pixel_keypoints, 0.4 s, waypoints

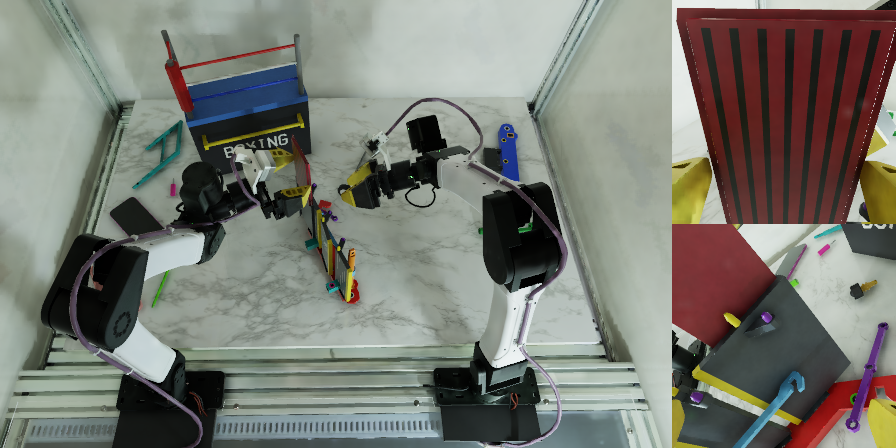R 29 -74 948, -95 21 24, 14 -41 90, 93. L -74 -96 878, 90 -37 21, 43 78 -45, 75. Camera 946, 1 -50 -87

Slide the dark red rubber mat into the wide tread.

R570426500510460503517435497 L404462506468445516456413496
